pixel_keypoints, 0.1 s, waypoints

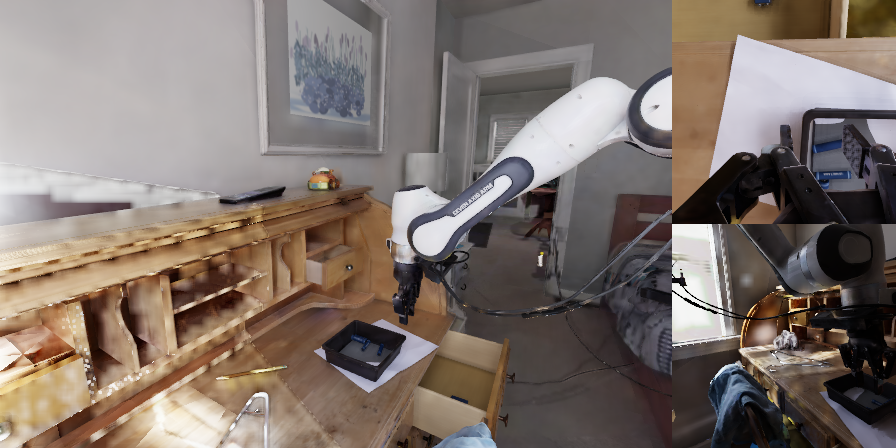R 188 243 865, 4 95 31, -55 29 -79, 42. Camera 537, -1 -98 -21

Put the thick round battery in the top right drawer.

R533581546538633537529647546
